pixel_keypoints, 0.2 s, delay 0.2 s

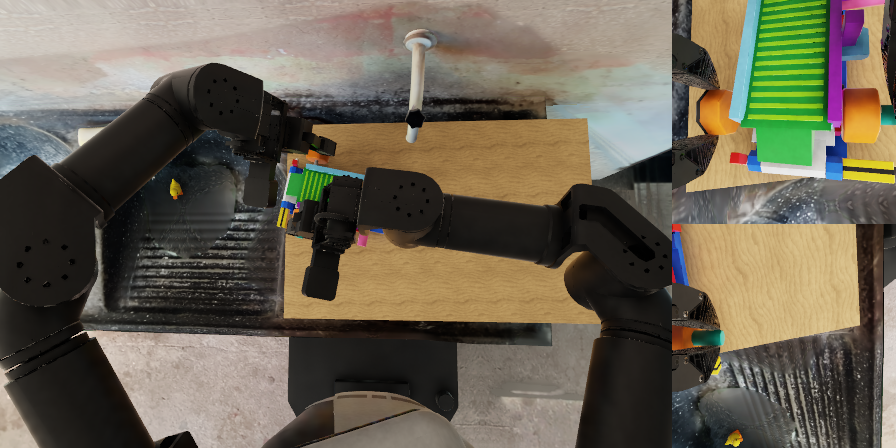R -69 19 811, -33 16 93, -93 -23 -29, 15. L -36 -151 830, 36 2 93, -92 -18 36, 44. Camera 890, -9 -12 -99

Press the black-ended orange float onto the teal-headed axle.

R483498500471513497461510503 L455374499478391490487394509
